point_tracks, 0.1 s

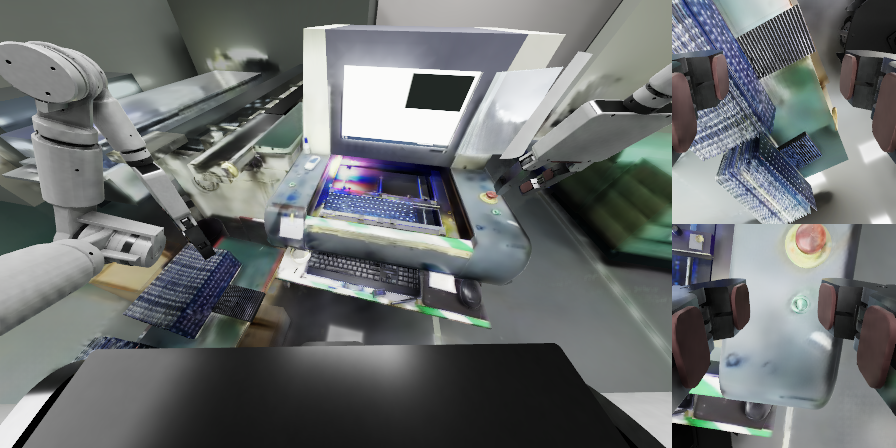R 571 -111 611, 3 39 92, 100 7 -6, 67. L -446 72 620, 1 76 65, 76 42 -50, 102. Base. Camera 928, 1 -67 -74
0: (549.1, 164.9, 0.501)
1: (497.5, 189.0, 0.614)
2: (525.7, 190.8, 0.609)
10: (180.7, 217.6, 0.542)
11: (208.5, 255.2, 0.590)
12: (193.8, 237.5, 0.651)
base: (0.000, 0.000, 0.000)

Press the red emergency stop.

0: (540.9, 160.5, 0.533)
1: (492.9, 183.2, 0.649)
2: (521.7, 186.3, 0.639)
